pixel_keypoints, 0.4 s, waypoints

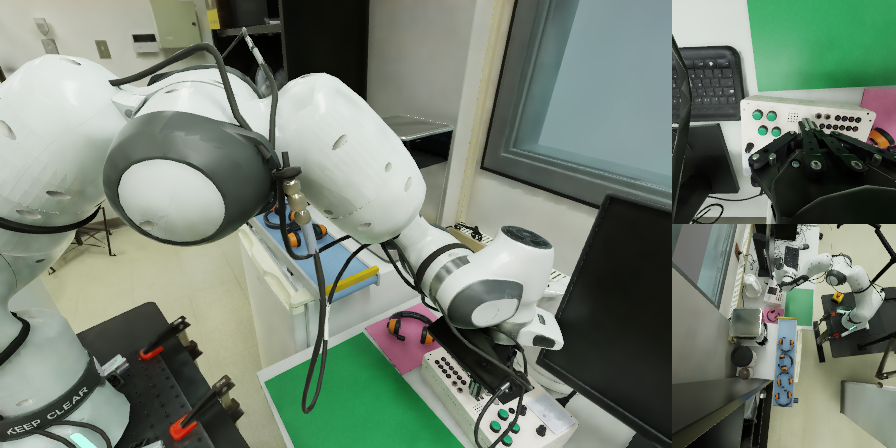R 270 317 631, 1 88 48, -48 -41 77, 0. Camera 697, -1 -87 -50

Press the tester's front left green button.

R653676505648753494633731515
